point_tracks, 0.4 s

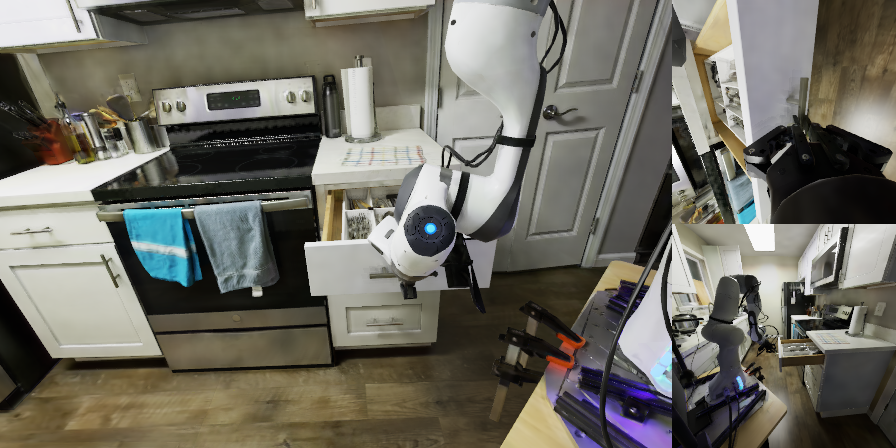R 158 120 768, 9 33 94, 4 94 -34, 13. Camera 321, -7 -89 -44
0: (409.0, 263.8, 0.655)
1: (402.2, 267.9, 0.773)
2: (403.8, 281.8, 0.762)

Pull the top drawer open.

0: (415.5, 282.8, 0.593)
1: (406.0, 286.2, 0.710)
2: (407.0, 295.5, 0.704)
